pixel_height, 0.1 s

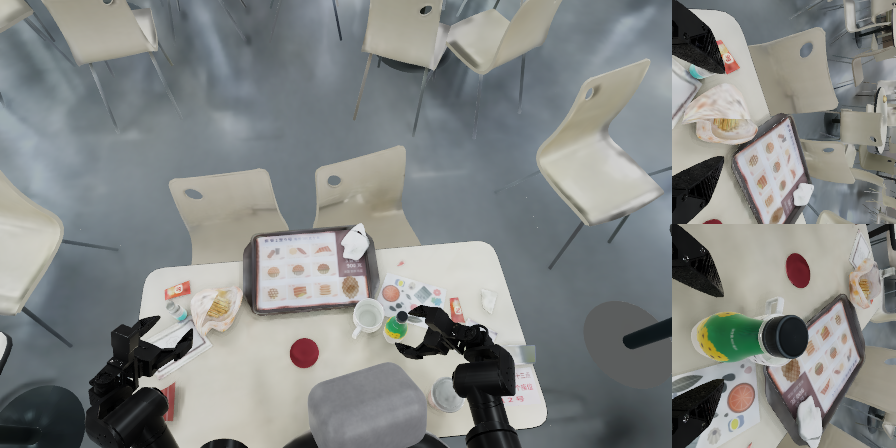R 188 1221 288, -63 71 32, 45 0 89, 92. L -415 1104 277, 29 58 76, 94 -1 -34, 92. Camera 1325, 0 89 46, 100 0 0

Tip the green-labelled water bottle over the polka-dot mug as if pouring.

R395327087500499500500
